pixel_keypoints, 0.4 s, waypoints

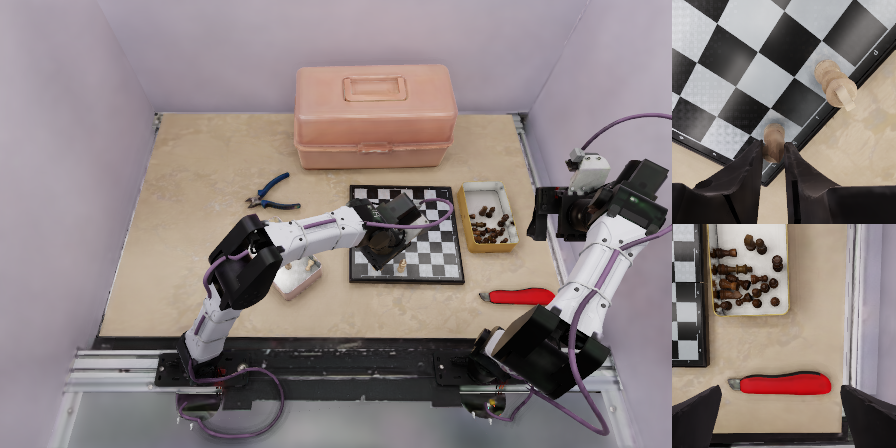R 444 10 831, 0 -10 100, 100 -1 0, 89. L 101 89 981, 28 29 92, 57 72 -40, 16. Camera 956, 0 -49 -87

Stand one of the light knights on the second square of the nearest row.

R753518500 L530540504547570500534545507
